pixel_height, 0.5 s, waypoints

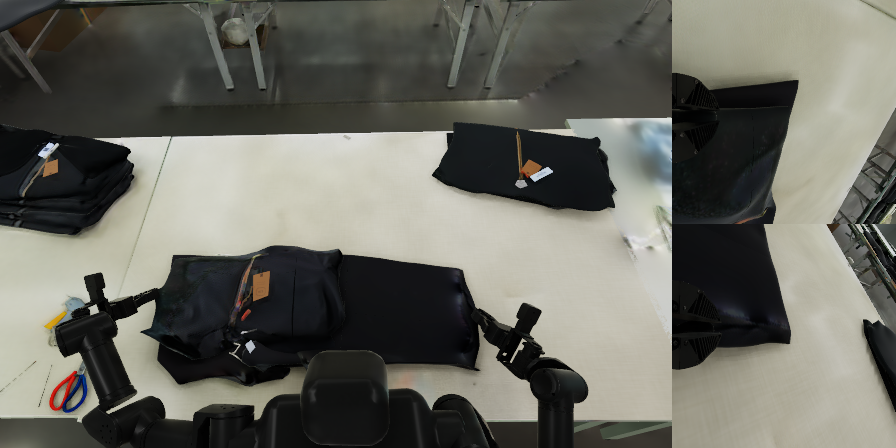R 408 1204 490, -25 57 78, 88 46 -6, 10. L -620 1187 565, 40 61 68, 88 -46 -11, 10. Camera 1277, -2 82 57, 100 3 0

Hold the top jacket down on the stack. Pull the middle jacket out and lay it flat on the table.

R521317068500507499490 L154294086500500500490
